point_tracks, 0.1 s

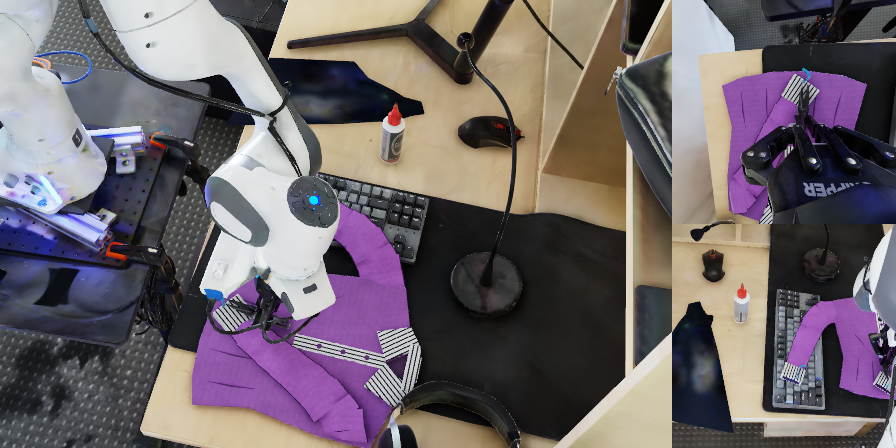R -119 142 1176, -27 50 83, 24 -80 56, 18. Camera 1120, 1 -53 -85
0: (277.9, 279.4, 1.077)
1: (259.5, 321.6, 1.165)
2: (266.4, 301.5, 1.186)

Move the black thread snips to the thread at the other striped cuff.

0: (279.0, 279.2, 1.080)
1: (260.8, 321.8, 1.168)
2: (267.6, 301.7, 1.190)
